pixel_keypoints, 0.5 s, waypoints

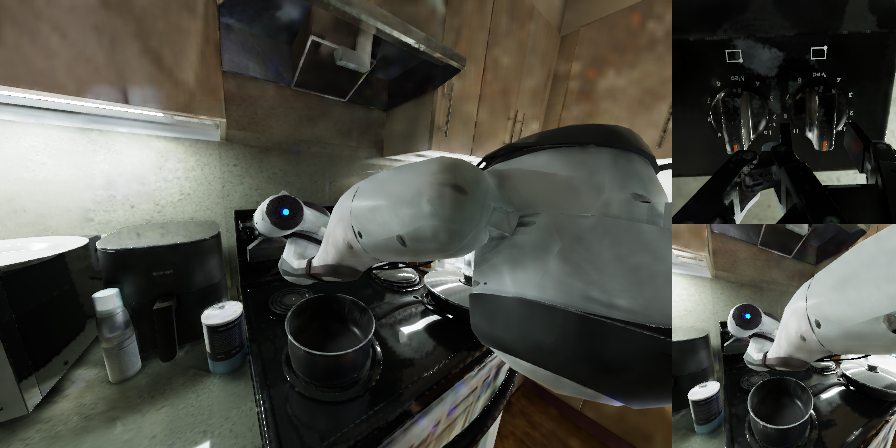R -257 8 678, -47 9 88, -88 5 -48, 45. Camera 377, 2 -98 -20

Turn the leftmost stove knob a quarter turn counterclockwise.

R429501522431505514414507521
